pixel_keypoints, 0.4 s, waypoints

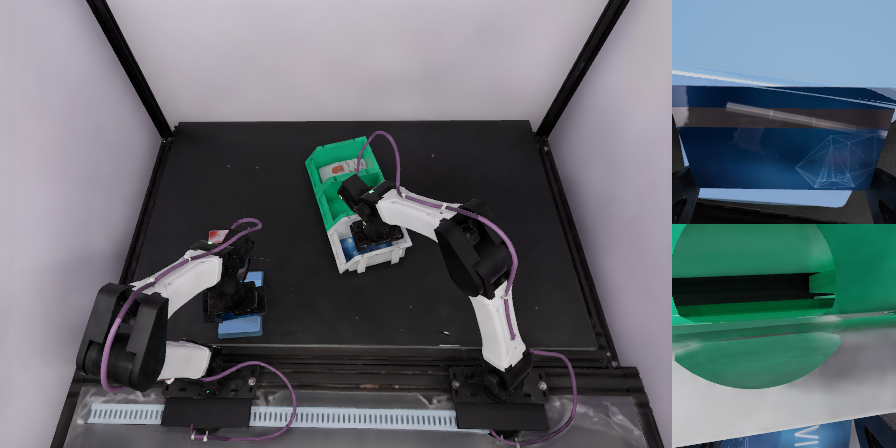R 105 38 1070, 11 31 94, 96 -29 -2, 65. L -222 211 978, 3 61 80, 98 -15 9, 85. Camera 970, -2 -51 -86

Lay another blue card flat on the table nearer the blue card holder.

R540500501526529501555515501 L393596502426629501384639501
